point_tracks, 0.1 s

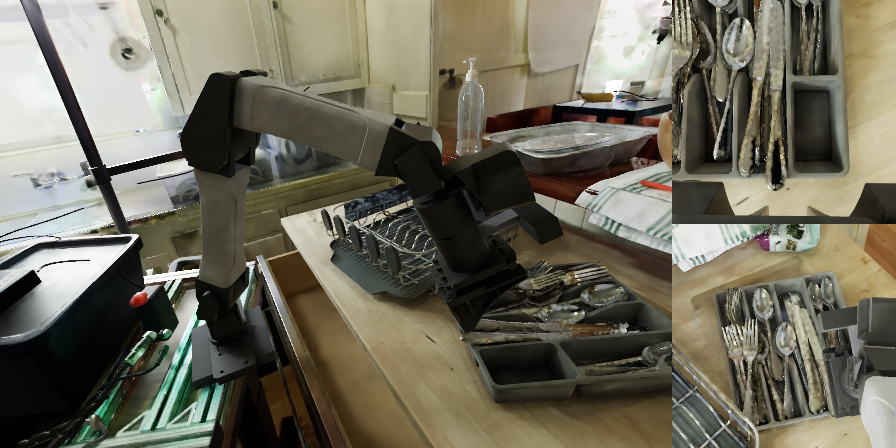R 179 132 469, 52 77 37, -1 43 -90, 33. Camera 444, -11 -90 -43
0: (426.3, 255.0, 0.426)
1: (456.0, 304.7, 0.493)
2: (468.4, 330.4, 0.446)

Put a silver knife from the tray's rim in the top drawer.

0: (432.0, 259.4, 0.426)
1: (462.1, 308.0, 0.493)
2: (475.3, 334.1, 0.445)
